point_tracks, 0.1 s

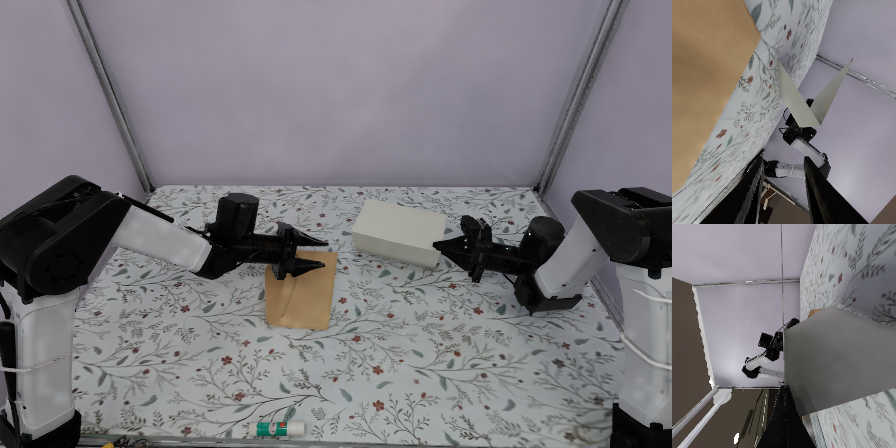R 209 45 767, -96 -18 20, -2 78 62, 0. L -33 61 773, 93 10 36, 18 -97 -18, 38. Camera 646, -2 -76 -65
0: (502.1, 258.3, 0.743)
1: (440.6, 242.7, 0.760)
2: (438.8, 250.1, 0.773)
10: (261.1, 249.3, 0.729)
11: (322.4, 240.2, 0.768)
12: (317.6, 267.3, 0.778)

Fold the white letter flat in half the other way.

0: (502.1, 264.1, 0.744)
1: (440.4, 249.7, 0.763)
2: (438.7, 257.5, 0.774)
10: (269.0, 242.8, 0.729)
11: (330.1, 230.5, 0.762)
12: (327.1, 258.1, 0.773)
